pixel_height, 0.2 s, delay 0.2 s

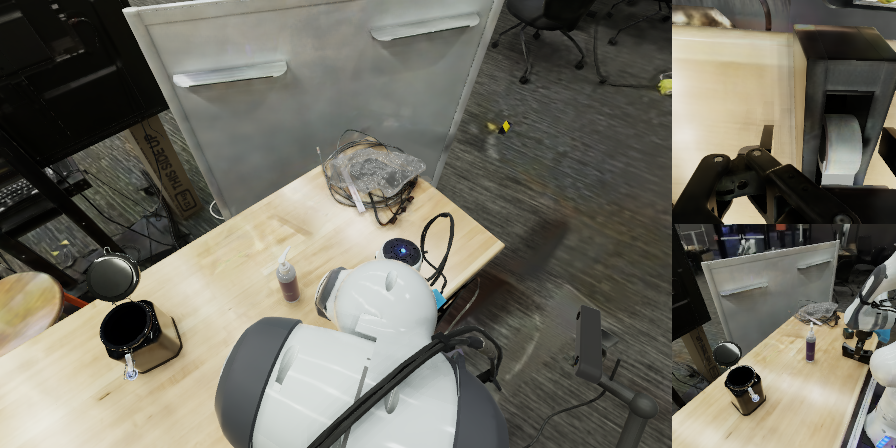R 112 920 316, 0 100 0, -75 0 -66, 75. Camera 946, 0 84 54, 100 0 0

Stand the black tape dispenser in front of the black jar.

R381316027500500500496
